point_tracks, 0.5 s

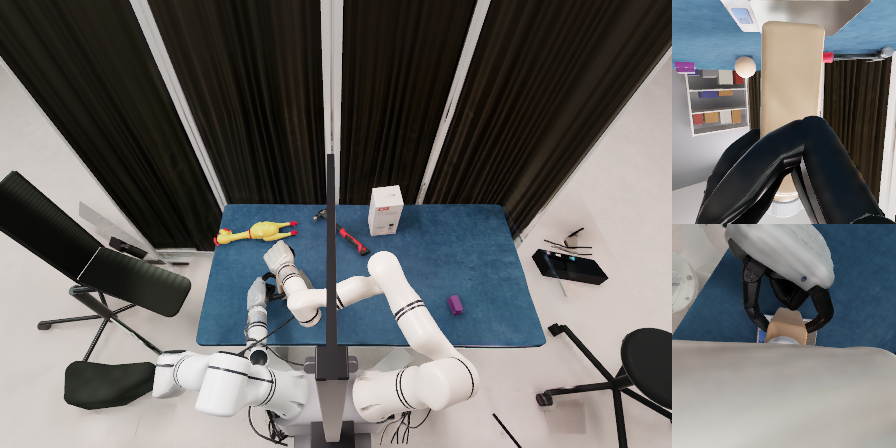R -162 142 1154, -12 62 78, -62 -66 43, 67, tips -34 85 125, -47 141 136, -39 76 79, -52 77 65, -65 78 52. L -178 202 1227, 82 -34 47, -55 -69 46, 40, tips 20 92 120, 42 125 141, 35 76 81, 48 79 68, 64 75 59. Camera 1246, 1 -57 -82
0: (284.8, 247.5, 1.061)
1: (292.4, 279.1, 1.135)
2: (276.9, 259.4, 1.173)
3: (-0.034, 0.085, 0.125)
4: (-0.047, 0.141, 0.136)
5: (-0.039, 0.076, 0.079)
6: (-0.052, 0.077, 0.065)
7: (-0.065, 0.078, 0.052)
10: (249.8, 300.0, 1.171)
11: (278.7, 277.5, 1.241)
12: (287.4, 291.4, 1.214)
13: (0.020, 0.092, 0.120)
14: (0.042, 0.125, 0.141)
15: (0.035, 0.076, 0.081)
16: (0.048, 0.079, 0.068)
17: (0.064, 0.075, 0.059)

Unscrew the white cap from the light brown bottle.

0: (285.7, 250.4, 1.076)
1: (292.8, 281.3, 1.150)
2: (278.0, 262.1, 1.187)
10: (249.8, 300.0, 1.171)
11: (281.5, 282.1, 1.232)
12: (284.4, 286.7, 1.223)
